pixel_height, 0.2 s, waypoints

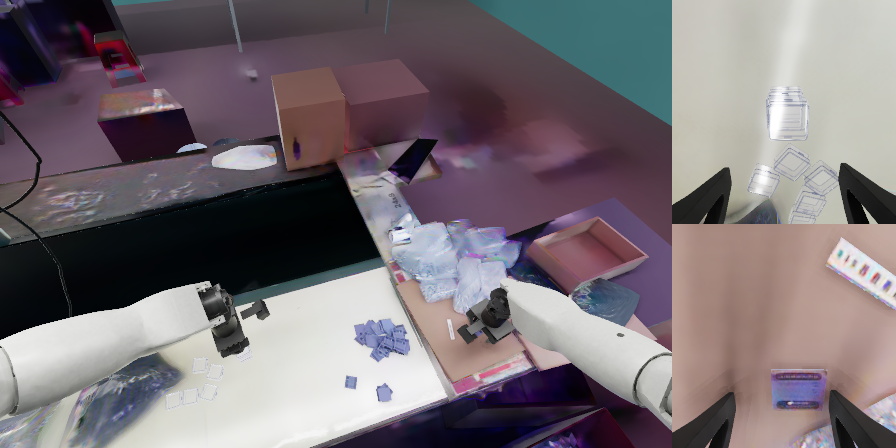R 426 945 373, 1 100 -1, -48 1 88, 58. L -259 850 313, 0 100 1, 48 1 -88, 67. Base. Camera 980, 0 77 63, 100 0 0

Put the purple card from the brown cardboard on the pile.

R481331033500500500499 L234339130500500500501 B500500500
